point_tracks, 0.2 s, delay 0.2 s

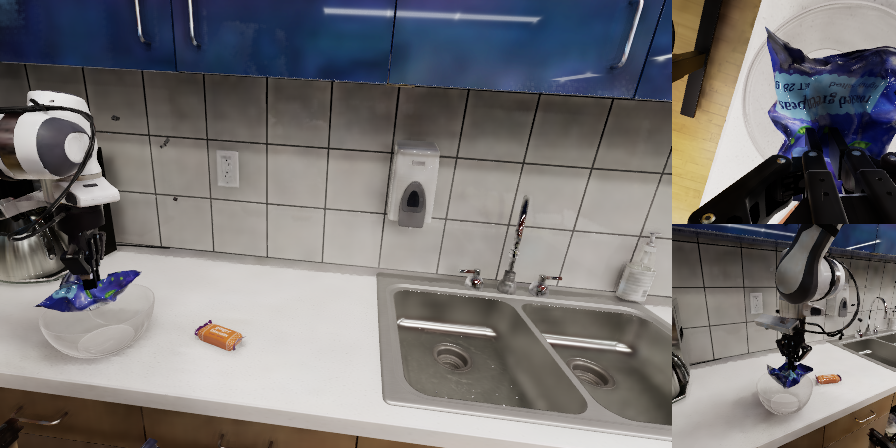R -482 113 647, -6 95 30, -27 -31 91, 12. Camera 499, 6 -95 -31
0: (81.2, 223.6, 0.610)
1: (88.4, 285.4, 0.632)
2: (95.1, 277.7, 0.662)

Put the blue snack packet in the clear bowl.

0: (87.1, 234.6, 0.627)
1: (95.1, 292.9, 0.654)
2: (99.0, 288.0, 0.673)
